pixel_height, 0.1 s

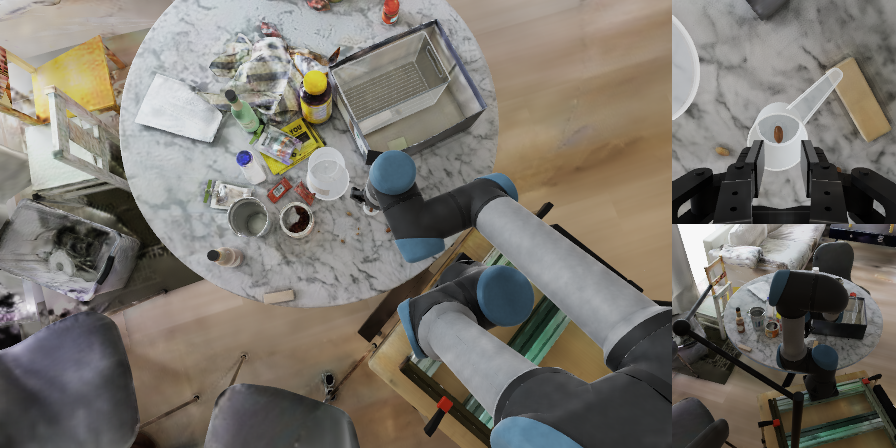R 99 888 168, 0 100 0, 99 0 -17, 26. Camera 966, 0 99 13, 100 0 0

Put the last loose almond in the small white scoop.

R376203083500500500501
